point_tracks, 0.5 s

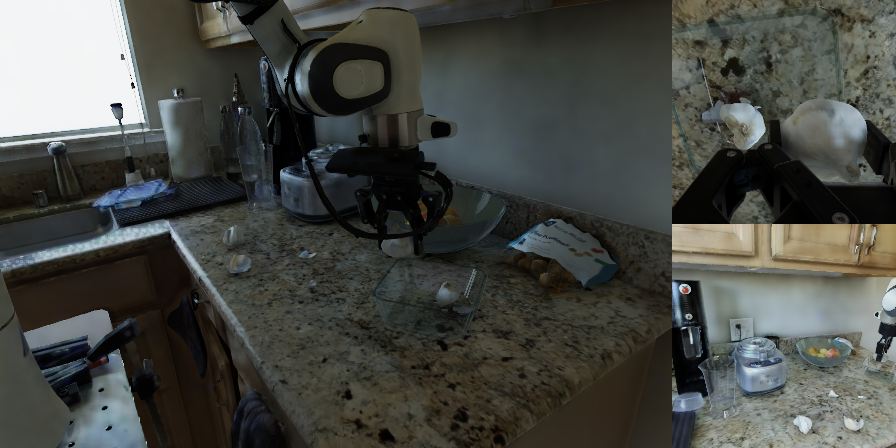R 105 36 690, 12 93 35, -82 -10 56, 59. Camera 405, -6 -93 -36
0: (395.3, 174.8, 0.648)
1: (423.4, 249.5, 0.668)
2: (379.3, 243.0, 0.712)

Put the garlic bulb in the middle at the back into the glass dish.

0: (425.8, 201.5, 0.598)
1: (443.2, 276.2, 0.636)
2: (417.9, 272.7, 0.656)
